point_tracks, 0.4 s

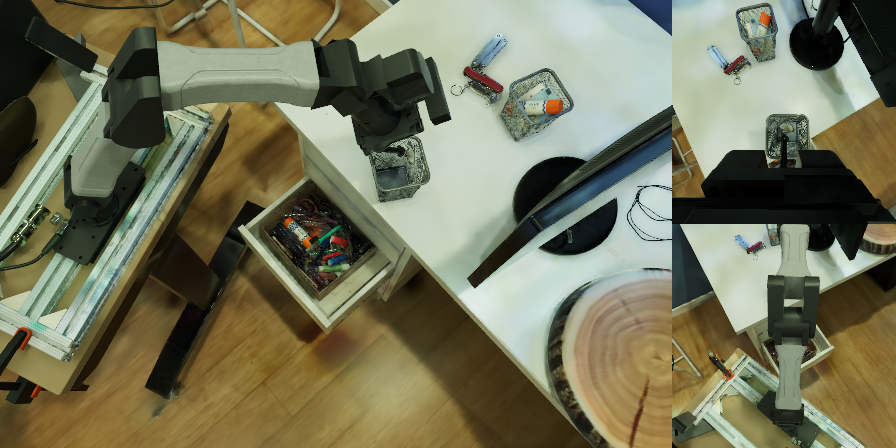R 69 -131 927, 43 17 89, 19 94 -28, 8. Camera 1031, 0 -29 -96
0: (348.0, 121.2, 0.820)
1: (375.7, 138.1, 0.931)
2: (379.2, 153.2, 0.923)

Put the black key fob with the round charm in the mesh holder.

0: (356.1, 126.1, 0.846)
1: (377.4, 146.0, 0.958)
2: (380.0, 156.5, 0.952)
